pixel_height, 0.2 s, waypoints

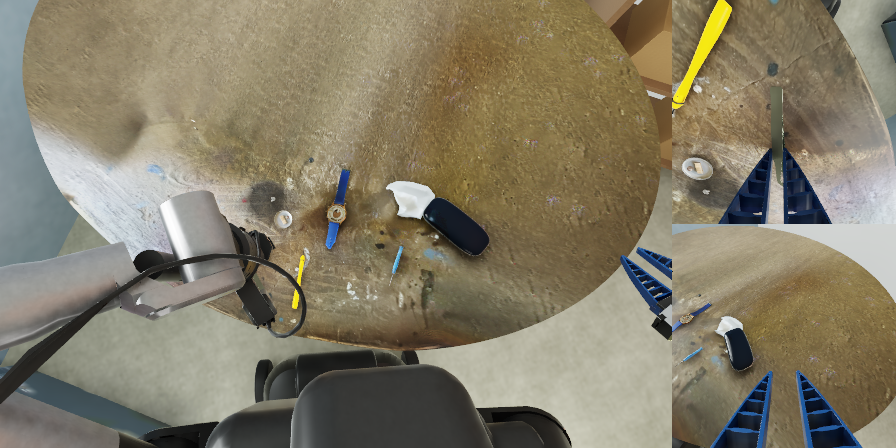R 418 543 63, -34 59 73, 91 0 42, 23. L -169 729 84, -3 100 5, -85 0 -53, 10. Camera 759, 0 98 21, 100 0 0

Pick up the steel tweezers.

R637260216500500500499 L245260036500500500493
